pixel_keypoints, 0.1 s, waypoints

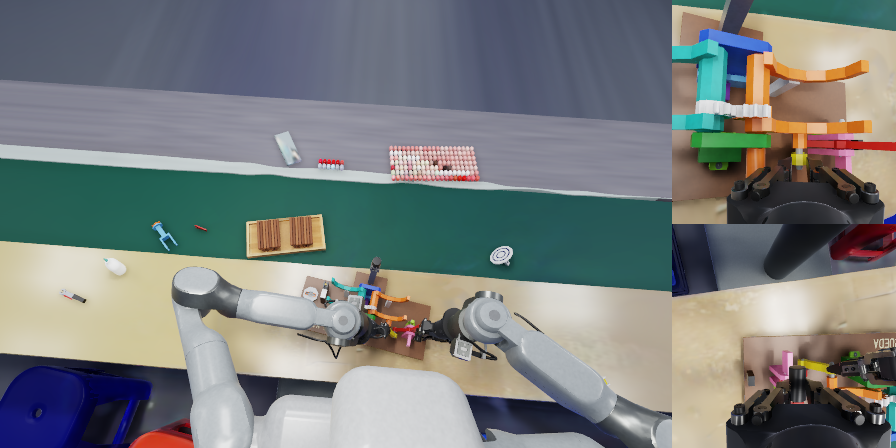R 237 315 1068, -26 37 89, -93 -33 -14, 19. L 154 324 1146, 49 28 83, 86 -1 -50, 18. Camera 1256, 1 -45 -90

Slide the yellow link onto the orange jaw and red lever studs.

R604658500586667499580663502 L534654500554657504547656497
